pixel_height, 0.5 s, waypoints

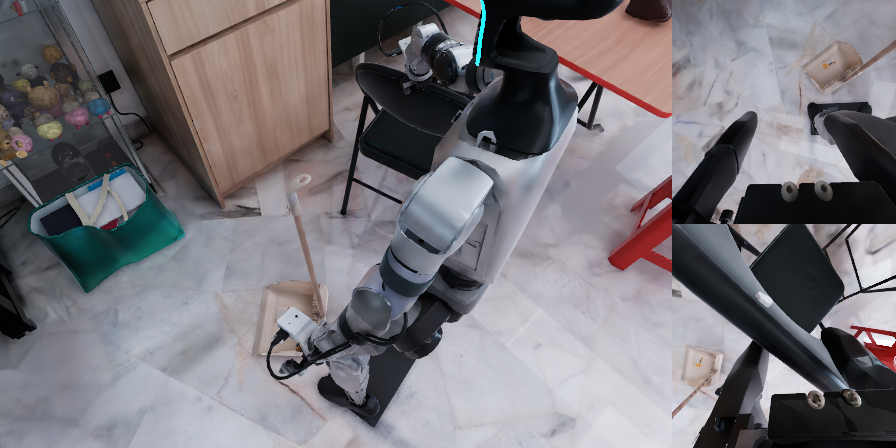R 210 728 900, 21 88 44, 92 -32 22, 53. L -80 907 278, -40 91 12, 59 16 79, 69. Camera 1449, 0 83 55, 100 0 0

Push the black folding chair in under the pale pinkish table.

R429085724505512498458 L298355543
